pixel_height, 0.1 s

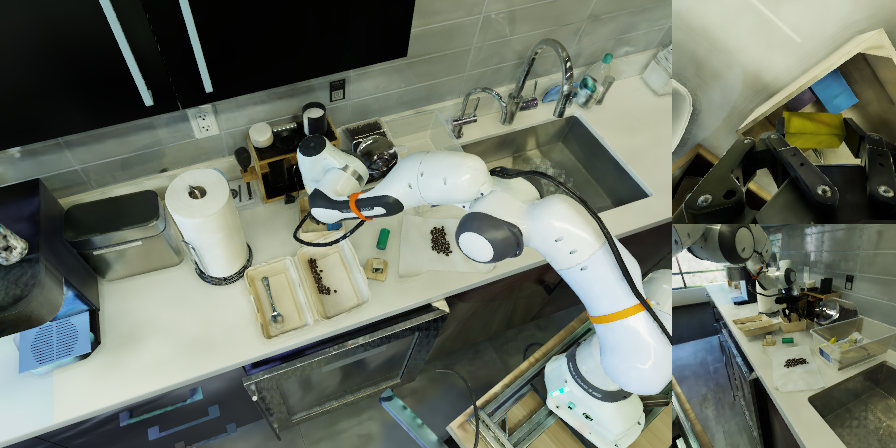R -28 1148 806, 9 99 11, -53 14 -84, 60. Camera 1188, 0 83 56, 100 0 0

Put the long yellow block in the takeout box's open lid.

R327208095500500499460
